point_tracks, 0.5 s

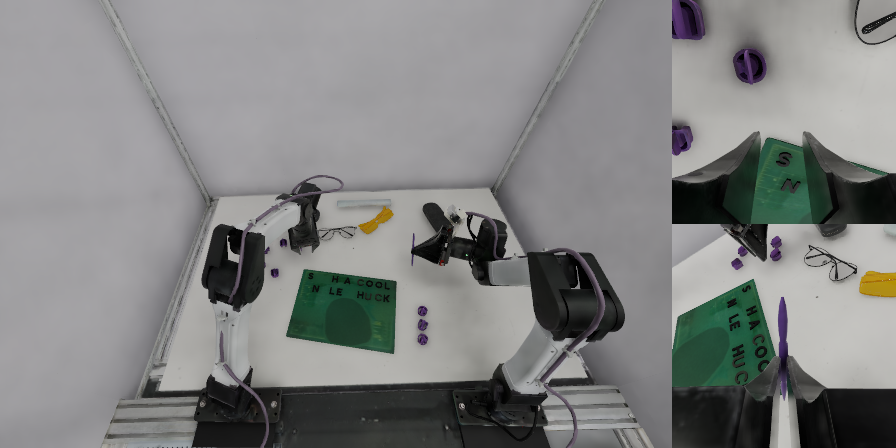R 231 72 835, -92 -21 34, 40 -45 80, 6. L -98 78 940, -6 35 93, 98 -17 12, 36. Camera 825, -3 -65 -76
0: (460.7, 259.8, 0.795)
1: (415.5, 251.5, 0.825)
2: (417.2, 246.8, 0.846)
10: (303.9, 236.6, 0.828)
11: (314.3, 246.6, 0.944)
12: (297.0, 249.8, 0.937)

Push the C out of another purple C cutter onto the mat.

0: (460.7, 259.8, 0.795)
1: (415.7, 251.0, 0.827)
2: (417.0, 247.3, 0.843)
10: (293.9, 224.7, 0.857)
11: (305.3, 236.3, 0.972)
12: (288.4, 240.7, 0.963)
